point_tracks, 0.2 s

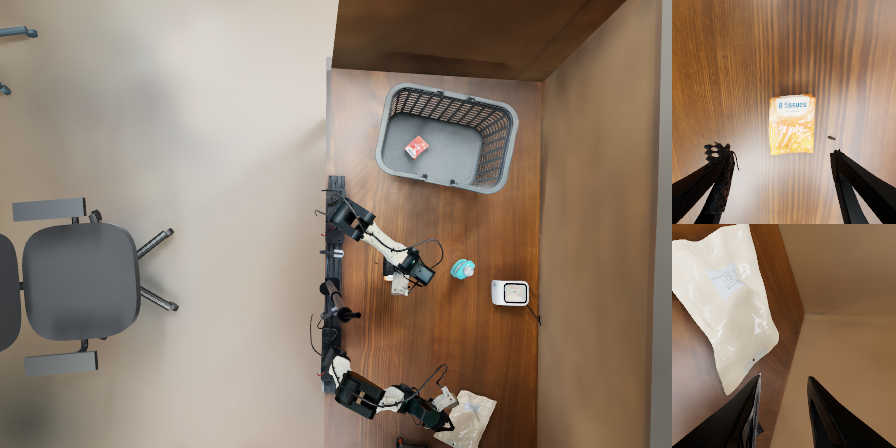R 389 694 1878, 73 53 43, 29 34 -90, 36. L 219 163 1923, -4 25 97, -100 -5 -3, 78. Camera 2009, 3 -2 -100
0: (425.5, 410.7, 1.826)
1: (444.4, 418.6, 1.903)
2: (452.0, 429.3, 1.853)
10: (403.1, 263.8, 1.807)
11: (383.9, 269.0, 1.922)
12: (411.4, 270.4, 1.925)

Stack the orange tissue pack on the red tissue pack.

0: (425.6, 410.8, 1.826)
1: (444.4, 418.6, 1.903)
2: (452.1, 429.4, 1.853)
10: (401.8, 264.9, 1.808)
11: (382.3, 270.2, 1.922)
12: (409.5, 272.3, 1.926)
